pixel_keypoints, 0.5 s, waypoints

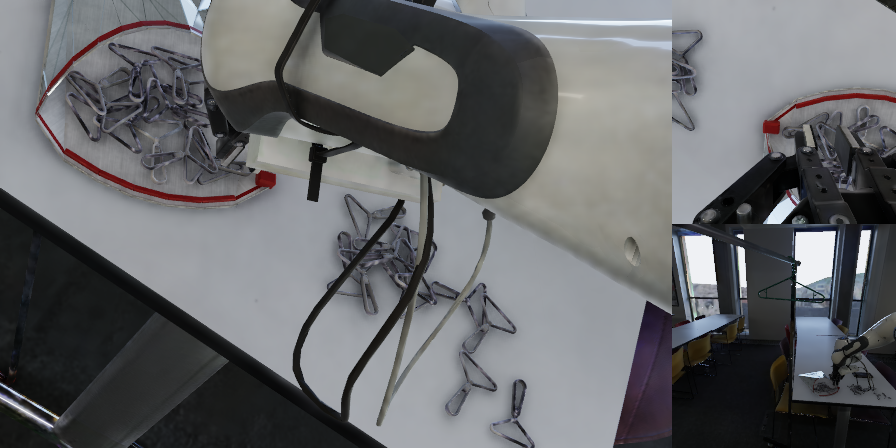R -73 -57 804, -46 39 80, -89 -17 -42, 22. Camera 696, 47 -44 -76

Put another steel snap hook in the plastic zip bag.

R555393492498499491457484493
